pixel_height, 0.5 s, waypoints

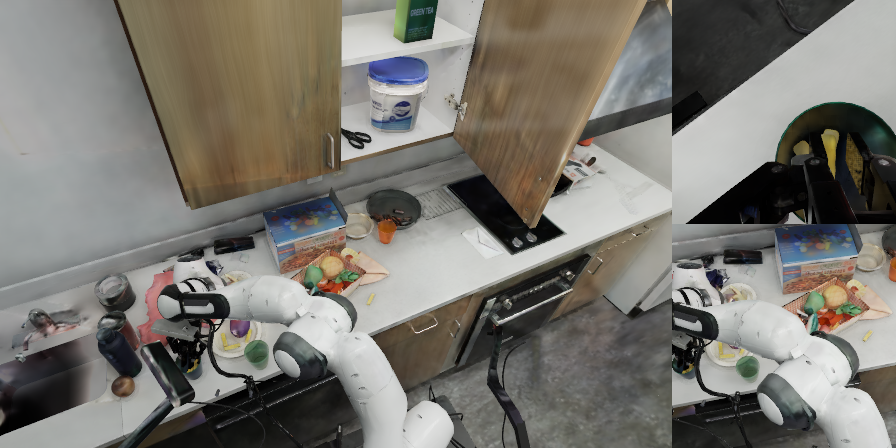R -457 1172 579, -12 87 -48, -97 0 24, 20. Camera 1251, 0 70 71, 100 0 0

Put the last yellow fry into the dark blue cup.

R208346131507504502501
